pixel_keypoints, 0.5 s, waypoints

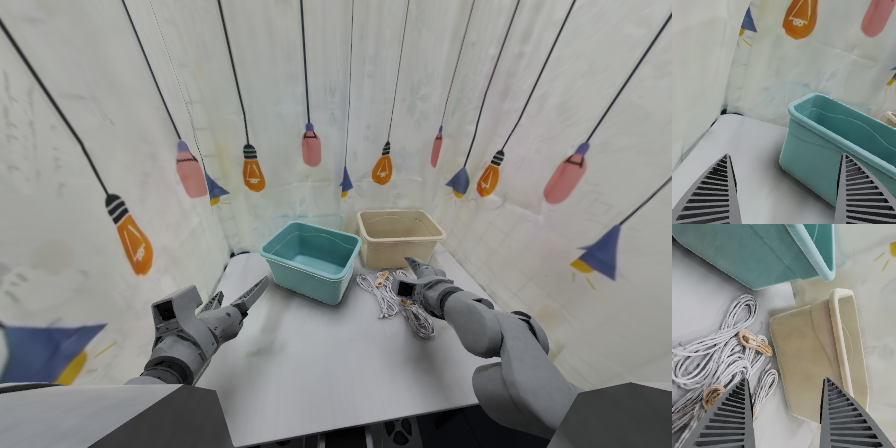R 219 157 608, -2 1 100, 19 -98 1, 83. L -242 167 506, -2 -20 98, 95 -32 -4, 119. Base. Camera 591, 1 -84 -55

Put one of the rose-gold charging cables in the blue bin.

R572573579563589548554552571 L381642500 B500500500
